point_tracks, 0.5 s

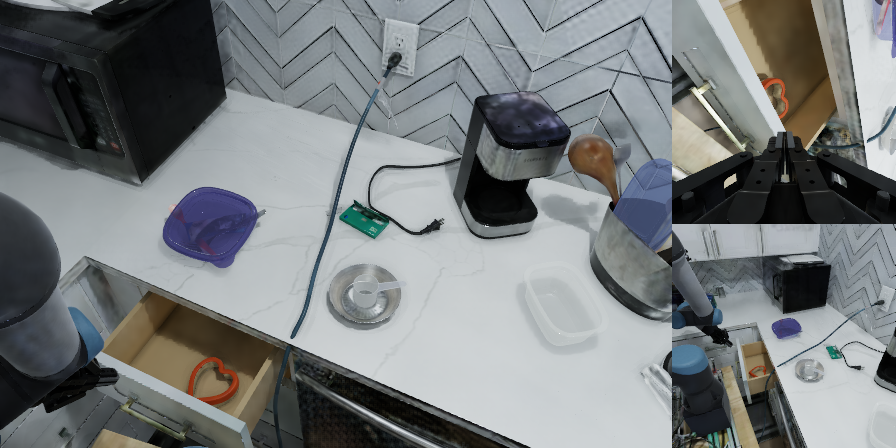R -379 252 867, 58 18 80, 58 -78 -24, 1. Camera 838, 0 -68 -74
0: (29.6, 381.2, 0.771)
1: (102.4, 381.7, 0.870)
2: (108.6, 372.6, 0.864)

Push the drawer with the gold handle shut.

0: (38.5, 392.9, 0.794)
1: (108.8, 392.0, 0.892)
2: (114.5, 383.6, 0.887)
